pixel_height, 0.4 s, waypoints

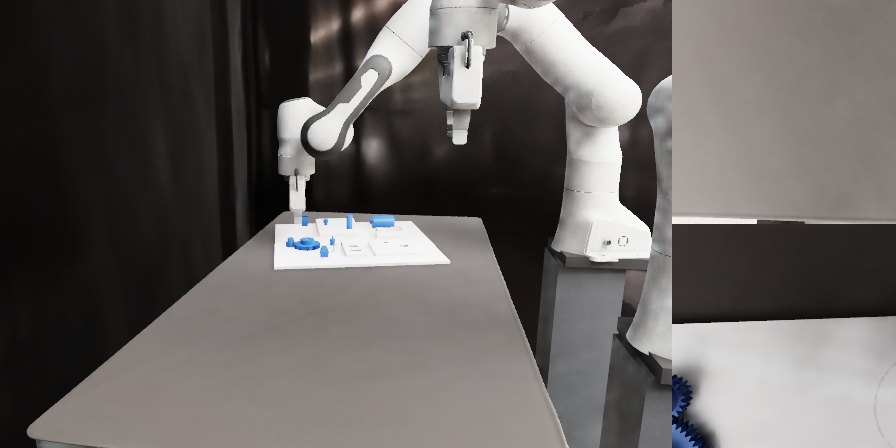R -95 310 1352, 1 100 1, -7 -1 100, 26. L 166 59 781, -1 100 2, 12 -2 99, 78. Camera 374, 0 23 97, 100 0 0

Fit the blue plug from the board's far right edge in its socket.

R312201076499497500502
